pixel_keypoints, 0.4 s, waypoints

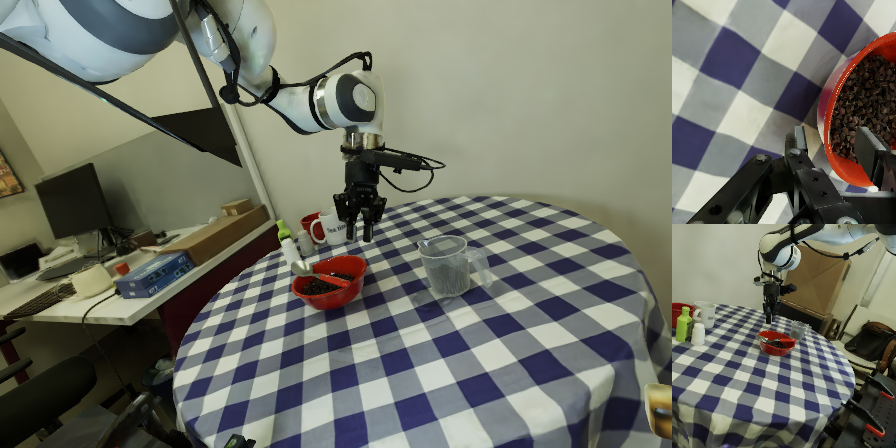R 51 30 713, -4 100 2, -81 -2 -59, 41. Camera 343, -30 -91 -29

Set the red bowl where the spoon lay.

R523474504529555503509557508
